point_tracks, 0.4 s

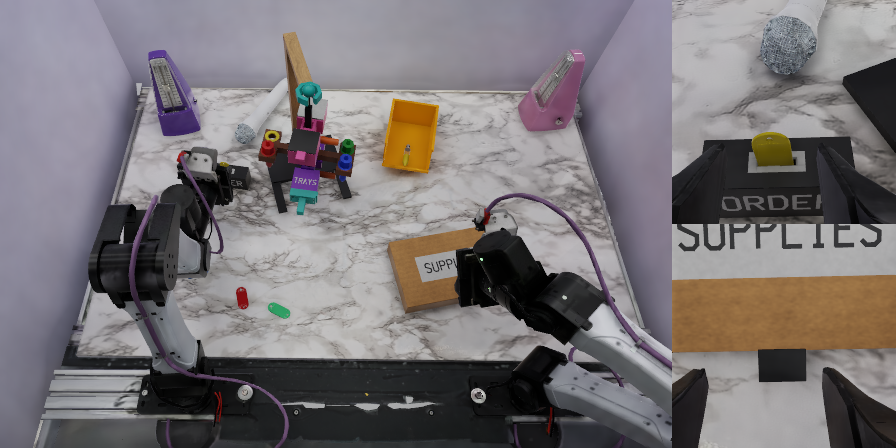R 251 106 892, -15 -20 97, 98 -15 12, 50. L -248 -119 1027, 15 -84 52, 99 15 -4, 39. Camera 936, 1 -50 -87
0: (504.6, 305.5, 0.776)
1: (454.7, 285.0, 0.888)
2: (490.9, 278.9, 0.896)
10: (201.9, 214.9, 0.965)
11: (232.1, 169.6, 1.026)
12: (204.6, 165.7, 1.028)

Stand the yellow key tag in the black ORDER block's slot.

done
